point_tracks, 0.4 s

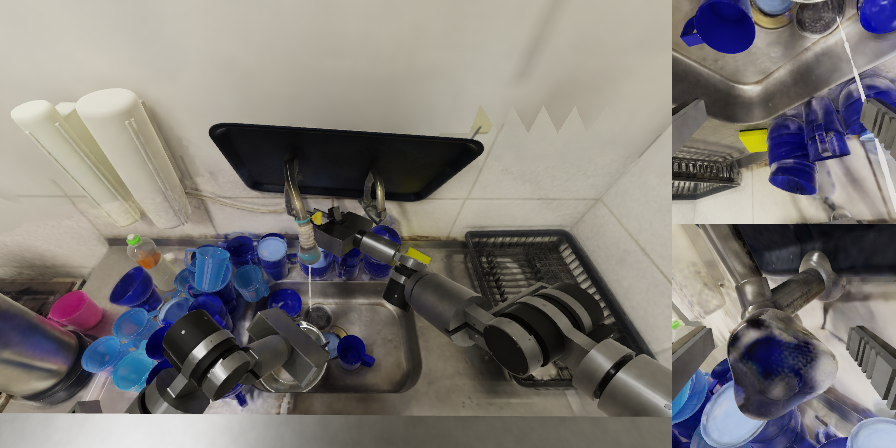R -70 -21 756, -82 -37 45, 56 -31 77, 67. L -54 241 653, 30 15 94, -76 -55 33, 78. Base. Camera 922, 0 -66 -75
0: (347.4, 233.4, 0.702)
1: (297.9, 220.9, 0.723)
2: (319.0, 211.2, 0.789)
10: (287.4, 344.3, 0.540)
11: (296.1, 317.2, 0.669)
12: (328.2, 346.5, 0.637)
base: (0.000, 0.000, 0.000)

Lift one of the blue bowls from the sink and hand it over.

0: (347.9, 232.6, 0.700)
1: (298.2, 219.7, 0.720)
2: (319.2, 210.3, 0.786)
10: (287.4, 343.9, 0.539)
11: (296.1, 316.8, 0.668)
12: (328.3, 346.3, 0.636)
